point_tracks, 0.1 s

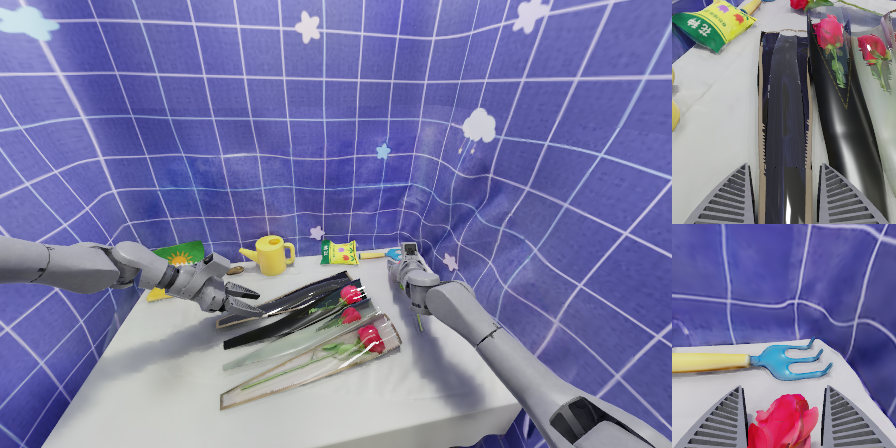R 233 140 891, 10 -4 99, 99 -6 -10, 70. L -235 239 732, 64 46 62, 43 46 -78, 62. Base. Camera 619, 0 -86 -51
0: (406.6, 270.0, 0.772)
1: (387.8, 263.1, 0.896)
2: (413.3, 262.1, 0.886)
10: (219.3, 292.7, 0.658)
11: (259.4, 314.7, 0.700)
12: (254.5, 295.0, 0.764)
base: (0.000, 0.000, 0.000)

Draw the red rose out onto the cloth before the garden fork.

0: (406.8, 266.9, 0.750)
1: (387.2, 258.9, 0.873)
2: (413.8, 257.6, 0.864)
10: (217.0, 285.4, 0.644)
11: (258.1, 308.5, 0.685)
12: (253.2, 288.6, 0.751)
